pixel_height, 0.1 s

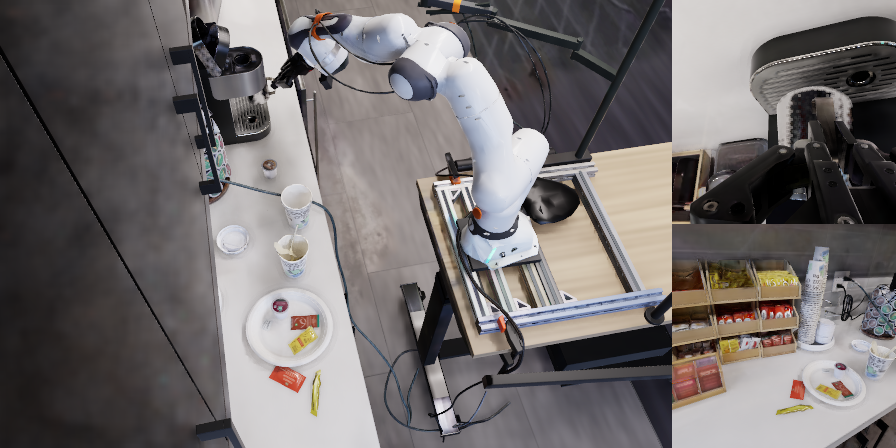R -193 1339 1434, -70 72 5, -9 -1 -100, 15. Camera 1484, 0 83 56, 100 0 0

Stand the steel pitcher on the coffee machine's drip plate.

R264087125502501501485
